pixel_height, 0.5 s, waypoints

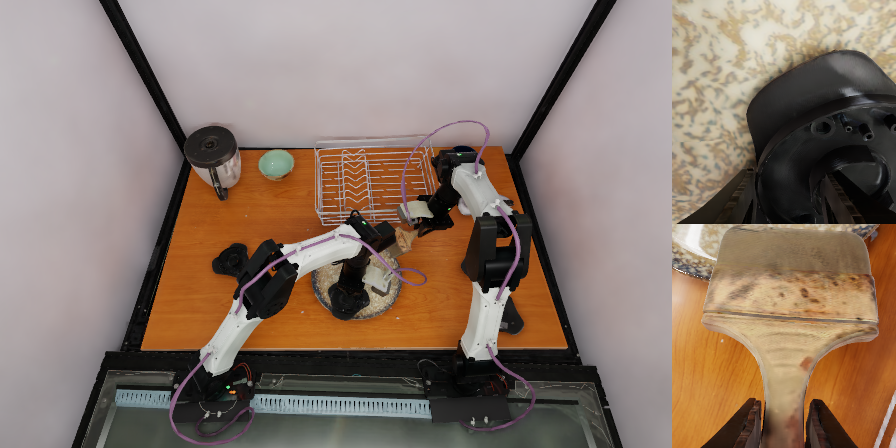R 213 859 526, -32 94 -12, -28 3 96, 18. L 21 939 391, -9 99 -12, -29 -14 -95, 29. Camera 967, -2 84 54, 100 2 0

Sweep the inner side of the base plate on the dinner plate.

R420230108500500500482 L348289062494499501471
